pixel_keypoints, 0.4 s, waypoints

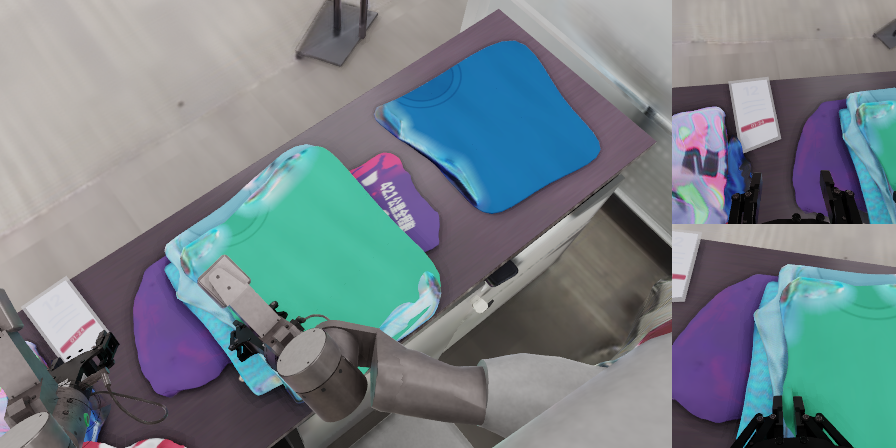R -132 141 907, -47 -7 88, 69 -65 31, 9. L -315 161 778, -23 -22 95, 85 -51 9, 56. Camera 943, 0 -43 -90

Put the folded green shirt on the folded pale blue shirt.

R436688505399665506409650503 L230763500274671500223715501
